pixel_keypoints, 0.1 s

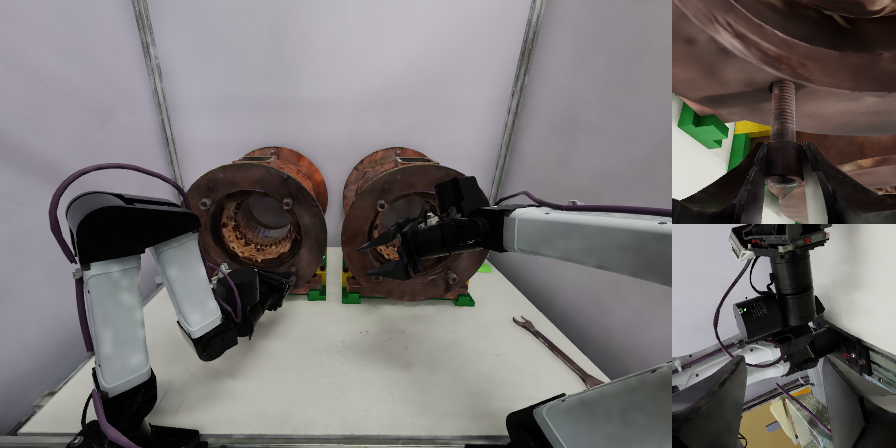R 65 68 534, -78 24 57, 35 93 10, 45. L -124 139 693, 12 -31 94, 30 -89 -34, 22. Camera 500, 0 -93 -37

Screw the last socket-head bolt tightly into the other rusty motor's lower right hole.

R593535500529531500538572499 L435619517452574520451584509
